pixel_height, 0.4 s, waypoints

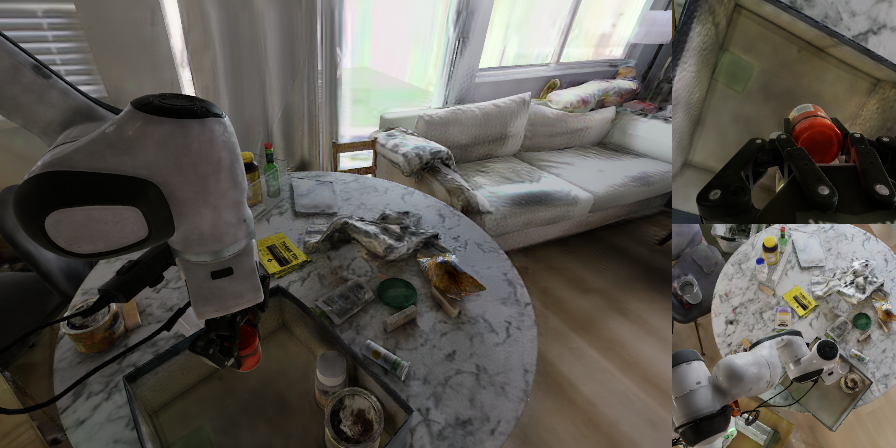R -129 419 286, 0 100 1, 37 -1 93, 44. Camera 556, 1 57 82, 100 -1 0

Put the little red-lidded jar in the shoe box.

R252369074499507500460
